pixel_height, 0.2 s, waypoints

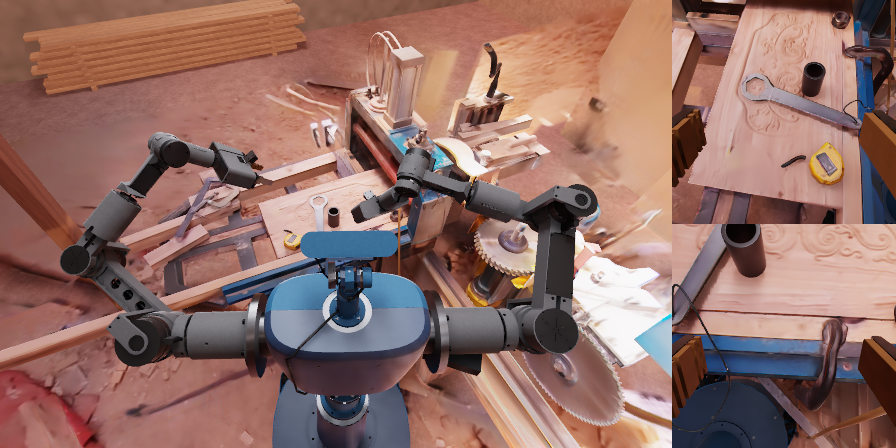R 94 817 741, -23 84 50, 90 0 43, 62. L -209 710 798, 66 65 38, 49 0 -87, 65. Camera 992, 0 76 65, 100 0 0

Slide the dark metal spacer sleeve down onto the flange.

R353209150500499500499 L264175282500500501501
